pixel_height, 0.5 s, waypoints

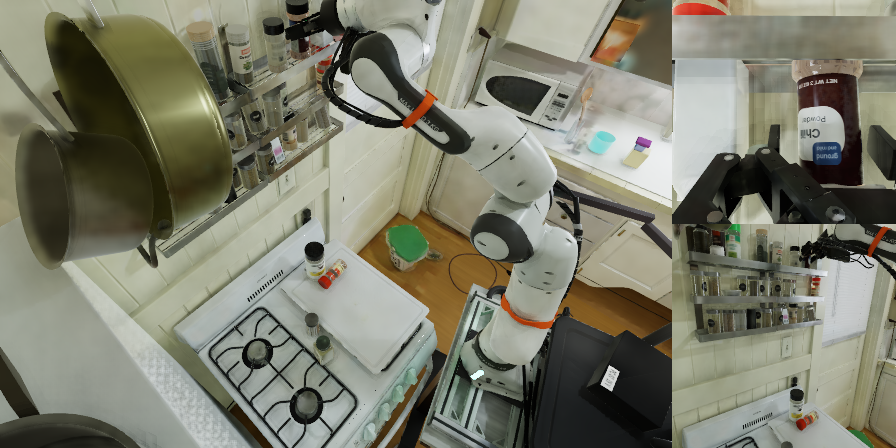R -85 339 851, -69 43 58, -64 1 -77, 66. Camera 1165, 0 77 63, 100 0 0

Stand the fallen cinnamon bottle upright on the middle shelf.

R323039825500499500499
